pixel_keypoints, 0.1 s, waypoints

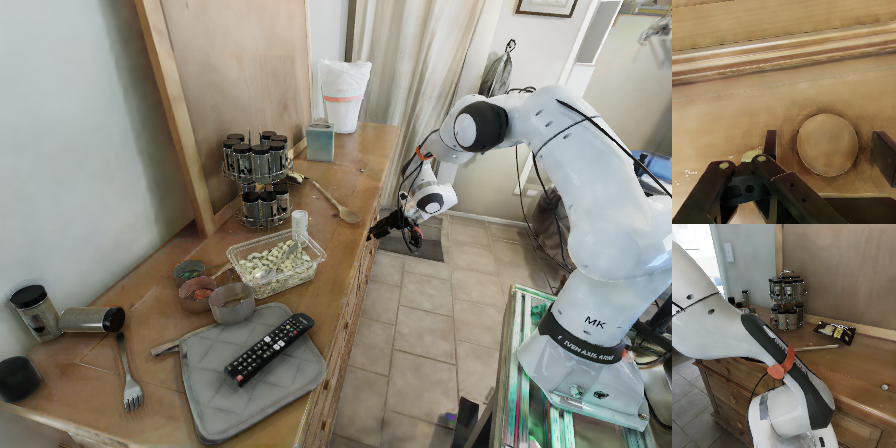R 122 42 1242, -81 45 38, -24 35 -91, 70. Camera 505, 5 -85 -53

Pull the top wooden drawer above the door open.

R558495501532512497529523505
